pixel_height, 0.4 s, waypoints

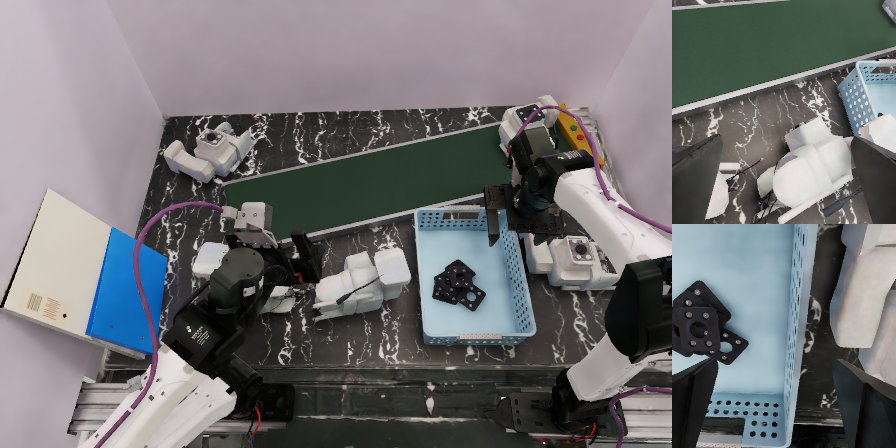R 314 845 479, -2 97 25, 100 1 1, 85. L -110 737 410, 31 28 91, 92 -31 -22, 92. Camera 968, -4 85 52, 100 5 0

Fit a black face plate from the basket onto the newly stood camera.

R469270072520504497471 L295246231500500500500
